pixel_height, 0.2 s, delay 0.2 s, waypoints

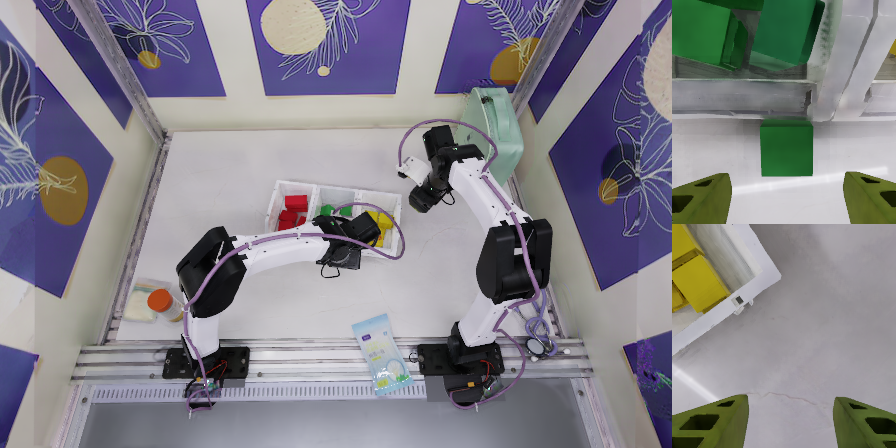R 226 809 550, -5 96 29, 67 -18 72, 40. L 2 882 413, 4 94 33, 99 0 -12, 54. Camera 946, -1 86 50, 100 1 0

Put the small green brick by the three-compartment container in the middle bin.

R424198137500500500499 L340259046499500501501
